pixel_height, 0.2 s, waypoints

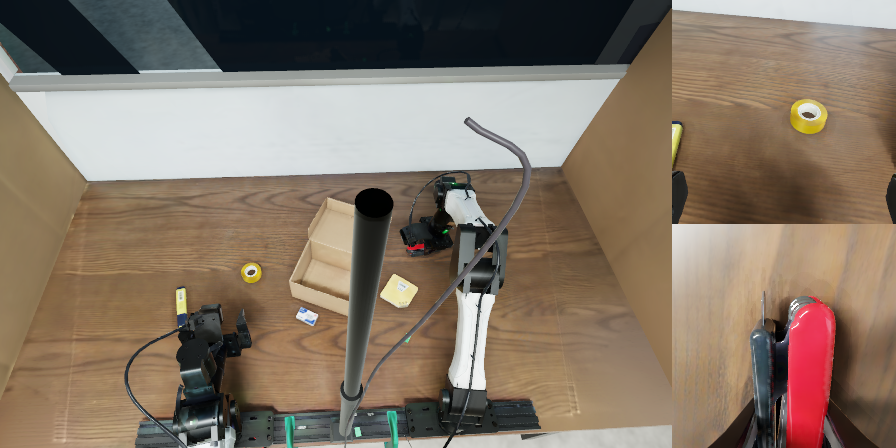R 276 993 590, -16 99 -4, -23 1 97, 29. L -250 854 324, -7 36 93, 99 -6 10, 93. Camera 1008, 1 83 56, 100 -1 0

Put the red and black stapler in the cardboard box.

R426243029503500500493 L221317154
